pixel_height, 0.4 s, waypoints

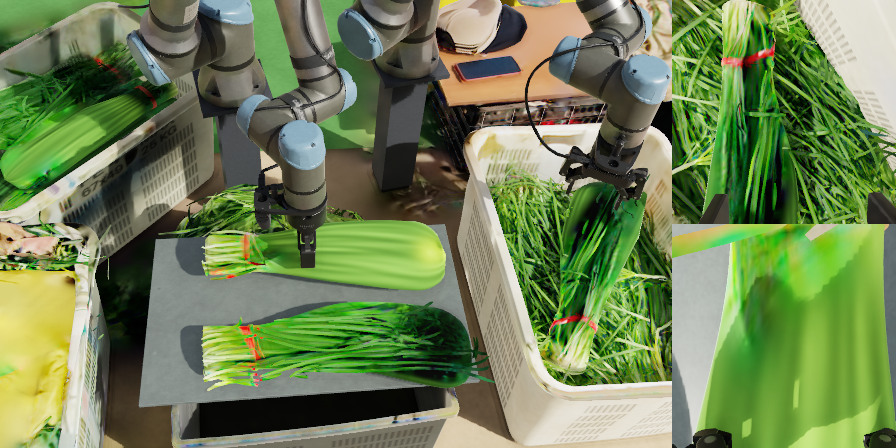R -26 1128 849, 0 100 0, -8 0 100, 65. L 527 1026 917, 0 100 0, -91 0 42, 88. Camera 1481, 2 77 63, 100 -3 0

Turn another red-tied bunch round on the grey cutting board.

R306255346500499500461 L592199455500500500500
